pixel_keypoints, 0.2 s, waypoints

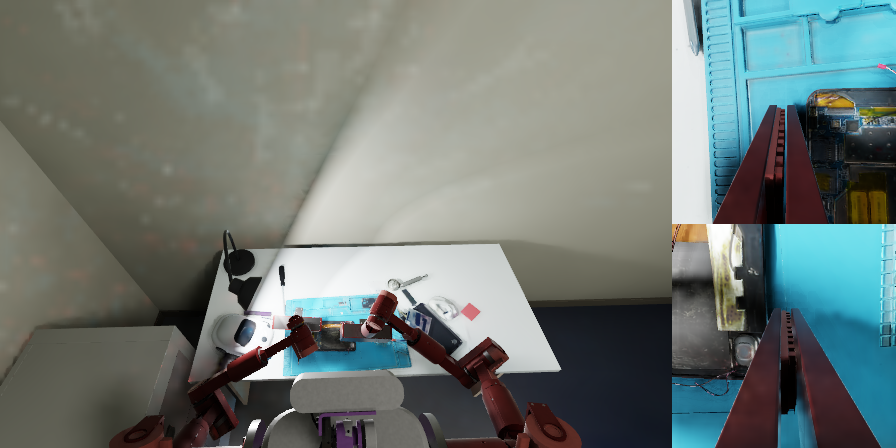R 87 417 1150, -8 47 88, 100 6 6, 0. L -139 374 1184, -8 31 95, 100 7 6, 0. Camera 1159, 1 -68 -73

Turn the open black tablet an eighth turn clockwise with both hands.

R528666507521674506527674506 L463648513467649511461648511
